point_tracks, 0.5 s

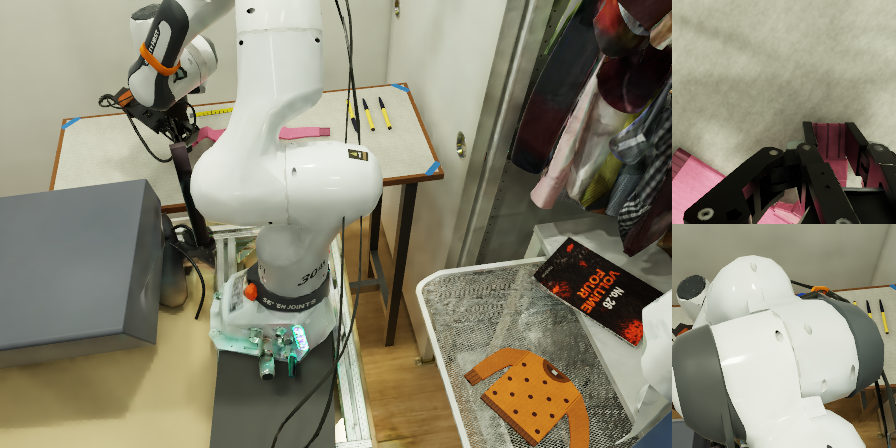R -360 -184 1394, 0 66 76, -74 -51 44, 27. Camera 932, 0 -65 -76
0: (172.5, 104.5, 1.304)
1: (189.5, 150.2, 1.384)
2: (177.0, 141.2, 1.405)

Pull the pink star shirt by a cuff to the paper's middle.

0: (163.3, 109.7, 1.311)
1: (176.9, 152.1, 1.398)
2: (171.7, 148.2, 1.407)
